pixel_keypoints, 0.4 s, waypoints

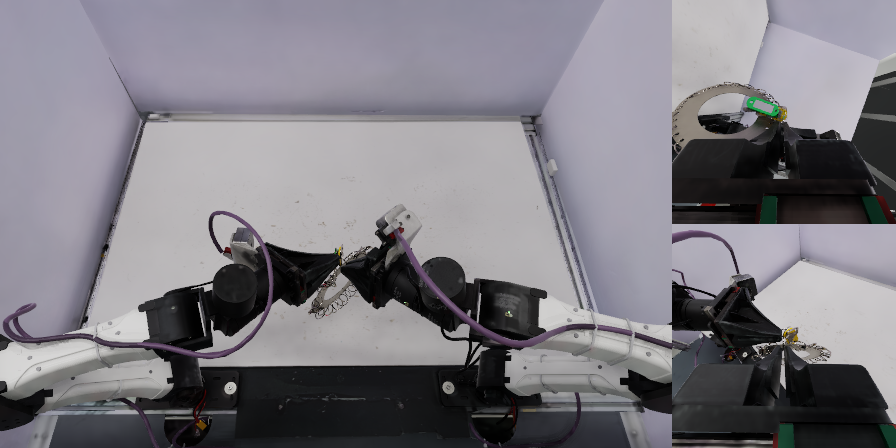R 23 70 711, -75 -41 52, 66 -51 56, 2. L -12 58 714, 67 -49 56, -2 -76 -64, 3. Camera 946, 0 -52 -86

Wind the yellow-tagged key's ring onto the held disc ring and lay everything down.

R576619500512568501519558498 L439617501493548503493560499
